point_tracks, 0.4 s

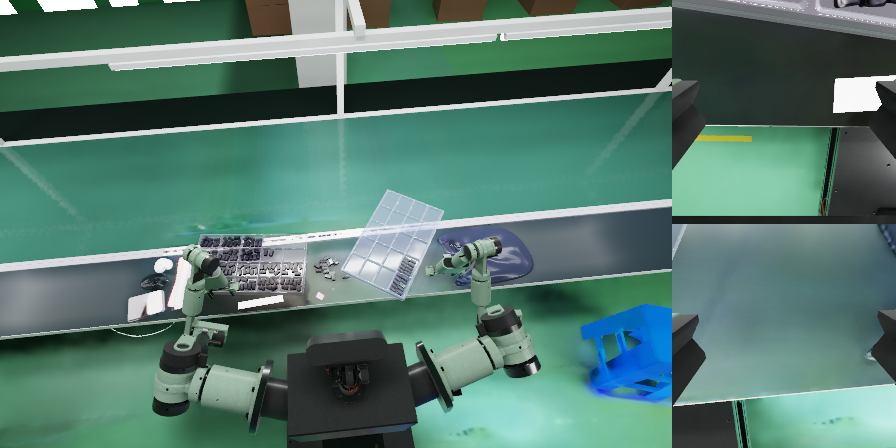R 430 203 1425, 0 34 94, 100 -1 0, 75. L -448 282 1383, 4 57 82, 99 -12 3, 75. Camera 1361, -3 -56 -83
0: (450.0, 267.1, 1.312)
1: (429.4, 273.9, 1.425)
2: (452.7, 273.5, 1.425)
10: (213.2, 281.9, 1.284)
11: (235.3, 293.5, 1.384)
12: (211.2, 296.5, 1.381)

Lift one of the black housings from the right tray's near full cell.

0: (432.8, 268.6, 1.319)
1: (416.5, 273.5, 1.438)
2: (440.2, 276.9, 1.423)
10: (212.4, 282.4, 1.284)
11: (234.5, 294.0, 1.384)
12: (210.4, 297.0, 1.381)
